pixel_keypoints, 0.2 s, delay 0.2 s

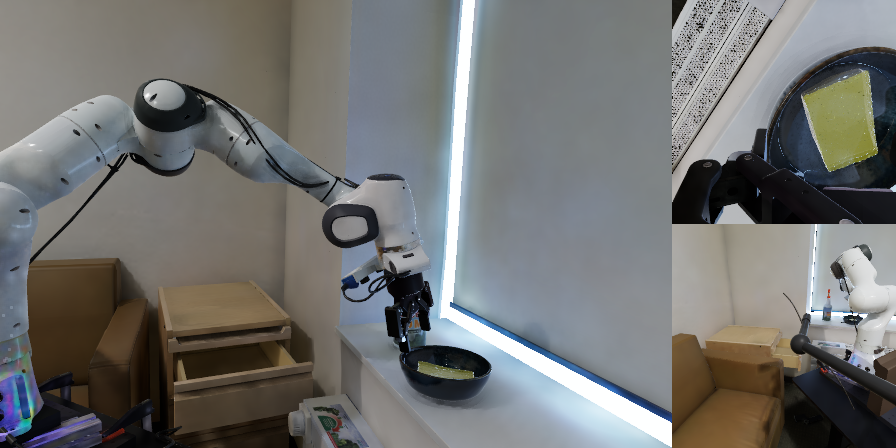R 164 240 939, 21 96 21, 59 -29 75, 89. Camera 498, 3 -99 -11

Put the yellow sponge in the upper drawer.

R580586536585685510596652532
